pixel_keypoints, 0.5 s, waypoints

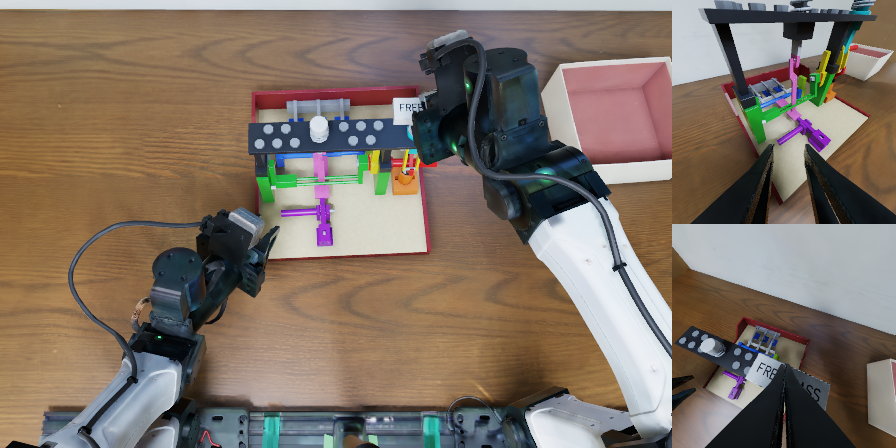R 113 -153 702, -31 -49 82, 92 -38 12, 0. L -105 5 828, 51 -63 59, 84 50 -20, 31. Camera 900, 0 -32 -95

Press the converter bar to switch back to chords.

R636376521582336523595328523 L377589500444519499414492501
